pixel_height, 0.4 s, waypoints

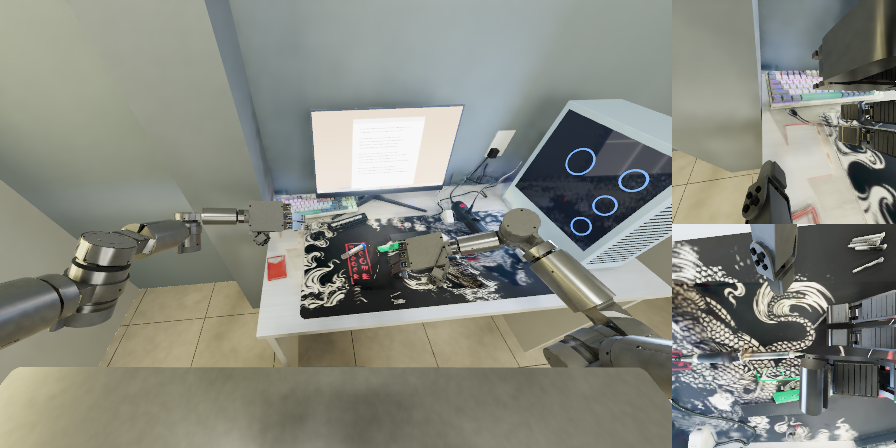R 272 651 398, 29 96 4, 79 -22 -57, 59, tips -61 -58 142, -74 -124 141, -51 -145 140, -5 -90 65. L -197 611 555, -22 90 38, 82 -4 57, 89, tips -60 65 141, -78 163 130, -56 190 129, -11 105 33. Base. Camera 686, 1 72 69, 100 -1 0

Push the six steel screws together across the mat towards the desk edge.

R418274033500500500502t501500500i500501500m500500500r500500500 L280229075500500500502t500501500i500500500r500500500 B500500500
